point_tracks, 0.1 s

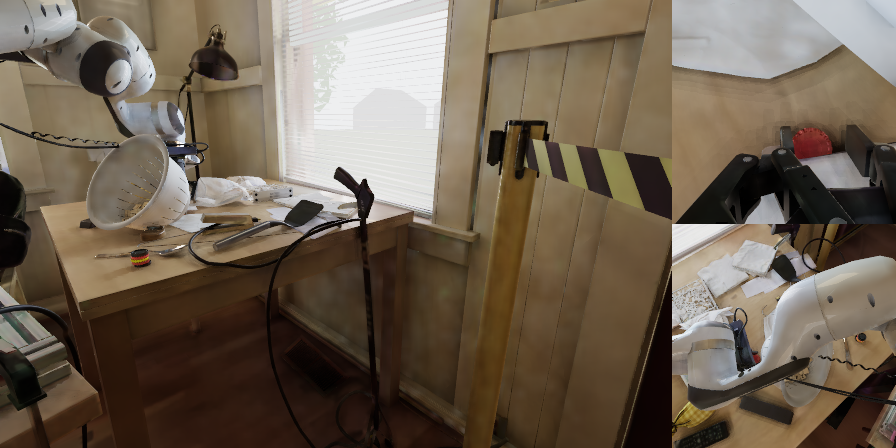R -493 -42 1102, 18 95 -24, -93 9 -35, 46. Camera 283, 0 -96 -28
0: (173.7, 174.8, 1.131)
1: (187.9, 209.8, 1.114)
2: (164.8, 211.4, 1.091)

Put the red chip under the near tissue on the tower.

0: (174.3, 175.5, 1.133)
1: (189.5, 210.0, 1.117)
2: (166.7, 212.1, 1.094)
